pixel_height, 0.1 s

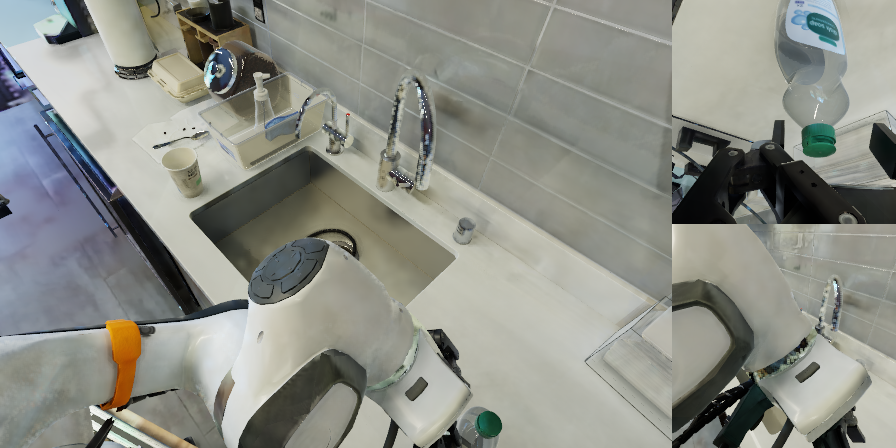R 157 530 125, 57 82 -11, 20 0 98, 66. Camera 762, 0 77 63, 100 0 0

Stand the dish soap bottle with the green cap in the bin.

R481420224500501499501
